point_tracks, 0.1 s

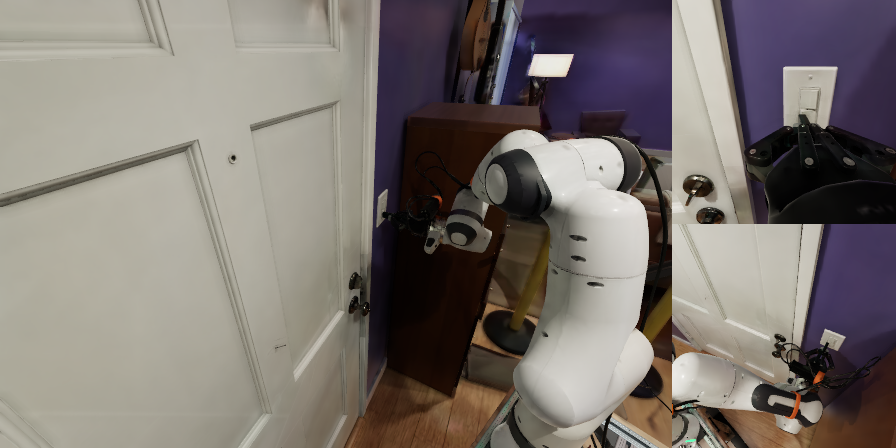R 184 -32 1064, -84 -26 47, 53 -44 72, 0. Camera 609, -3 -86 -51
0: (418.0, 223.5, 1.008)
1: (384.9, 216.4, 1.057)
2: (387.2, 214.1, 1.071)

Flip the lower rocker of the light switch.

0: (415.7, 223.1, 1.015)
1: (383.0, 216.2, 1.065)
2: (385.2, 213.9, 1.079)
